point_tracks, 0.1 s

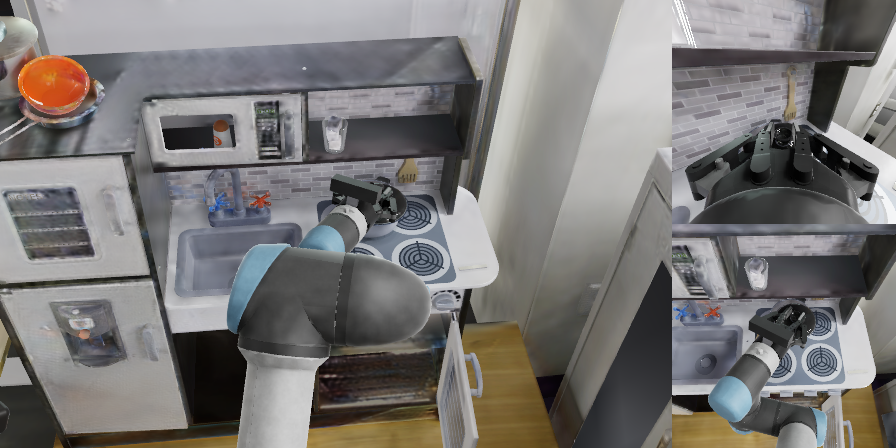R 83 -63 1484, 39 -40 83, 91 29 -29, 29. Camera 1354, 1 -71 -70
0: (355.4, 215.6, 1.384)
1: (366.1, 189.0, 1.491)
2: (388.9, 195.9, 1.477)

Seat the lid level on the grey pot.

0: (353.9, 211.3, 1.381)
1: (371.3, 187.0, 1.484)
2: (380.6, 189.8, 1.478)
